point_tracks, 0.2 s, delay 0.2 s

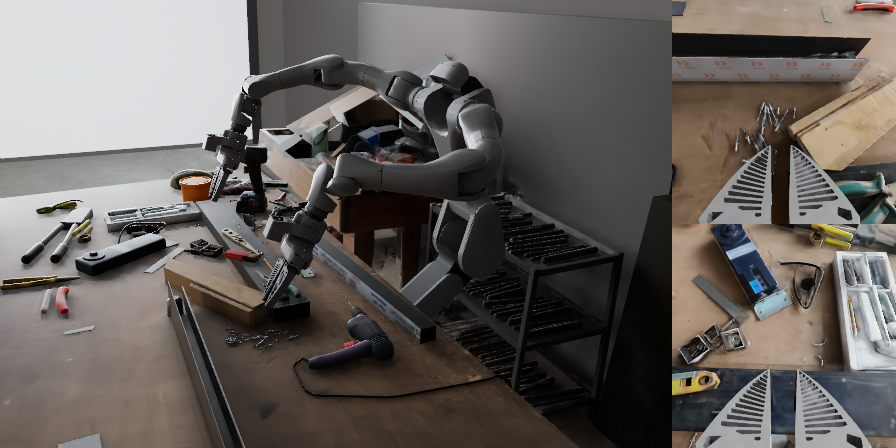R -425 -97 2273, -36 92 16, -42 -32 85, 30. L -166 187 1631, -47 87 18, -33 -36 87, 21. Camera 822, 0 -94 -34
0: (225.1, 163.8, 2.253)
1: (215.6, 198.1, 2.252)
2: (211.8, 194.0, 2.294)
10: (291.3, 257.9, 1.610)
11: (267.4, 295.3, 1.649)
12: (271.5, 303.0, 1.613)

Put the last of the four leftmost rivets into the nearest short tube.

0: (225.1, 163.7, 2.253)
1: (215.6, 198.0, 2.251)
2: (211.8, 194.0, 2.294)
10: (297.5, 270.1, 1.576)
11: (273.9, 309.3, 1.613)
12: (278.9, 317.0, 1.576)
